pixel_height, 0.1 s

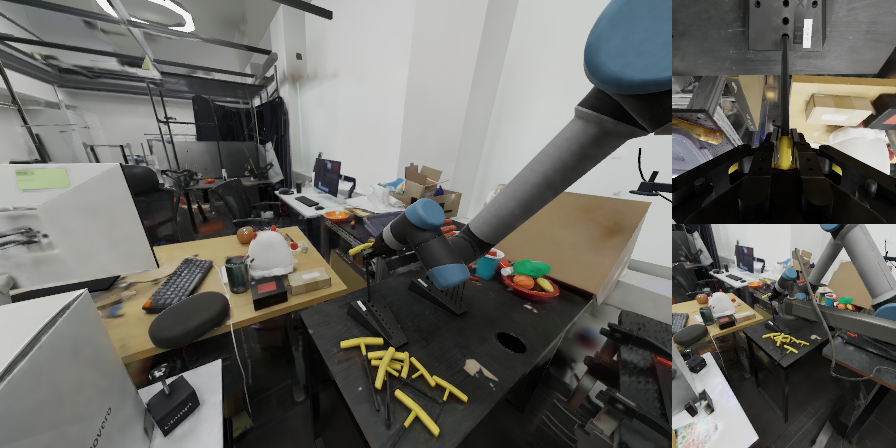R 113 353 620, -32 73 61, -88 1 -47, 13. Camera 568, 0 36 93, 100 -1 0

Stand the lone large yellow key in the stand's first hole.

R369258211500500500488
